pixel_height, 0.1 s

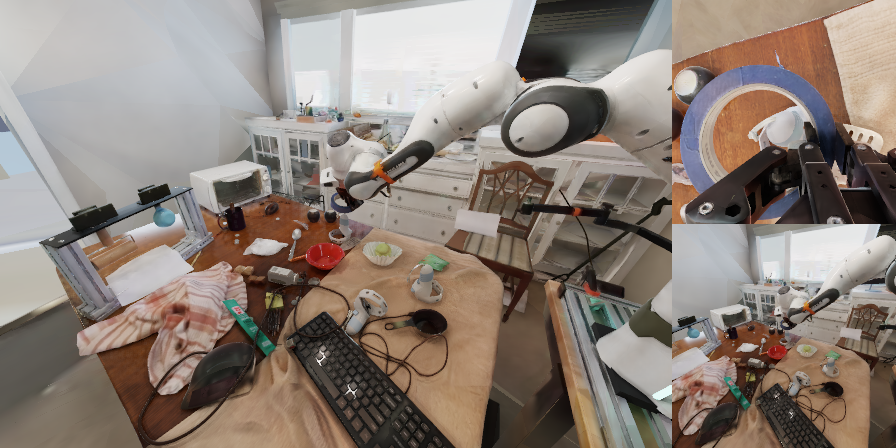R 61 420 863, 15 86 49, 67 27 -69, 17. Camera 599, 0 50 86, 100 0 0

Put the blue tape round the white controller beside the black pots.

R351208172498499500483
